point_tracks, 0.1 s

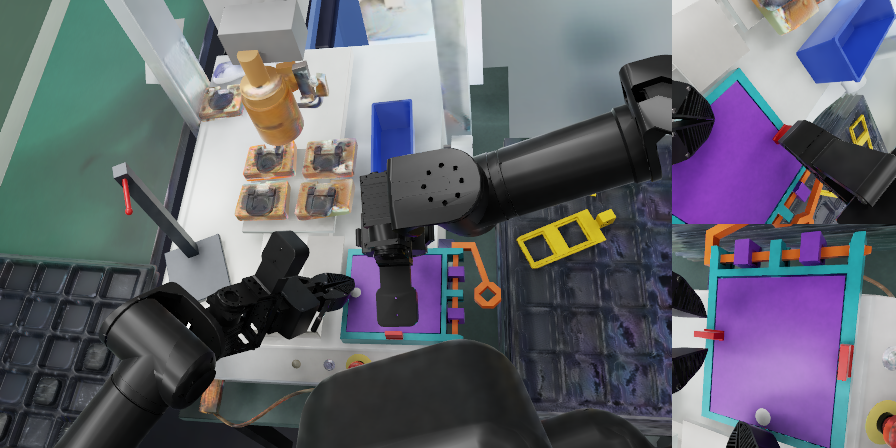R 98 36 990, 19 20 96, -98 8 17, 25. L 13 96 1012, 68 -12 72, 62 61 -49, 0. Camera 967, -18 -47 -86
0: (393.7, 233.5, 0.874)
1: (417.4, 247.1, 0.986)
2: (387.0, 249.5, 0.994)
10: (286.4, 303.7, 0.925)
11: (348.8, 291.8, 1.007)
12: (340.5, 283.1, 1.017)

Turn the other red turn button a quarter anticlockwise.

0: (390.5, 228.9, 0.880)
1: (417.1, 244.9, 0.990)
2: (386.3, 244.6, 1.000)
10: (286.7, 304.9, 0.928)
11: (348.6, 293.4, 1.011)
12: (340.3, 284.8, 1.020)
